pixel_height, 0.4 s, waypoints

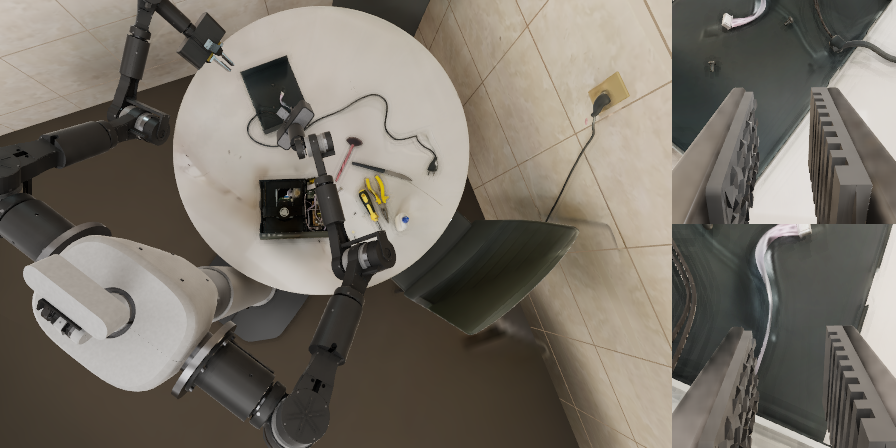R -147 1262 519, -17 73 66, 62 -44 65, 19. L -345 1200 653, 61 71 -37, -52 1 -85, 15. Camera 1338, 0 99 12, 100 0 0

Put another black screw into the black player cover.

R313139066486451459499 L229065139500500500500
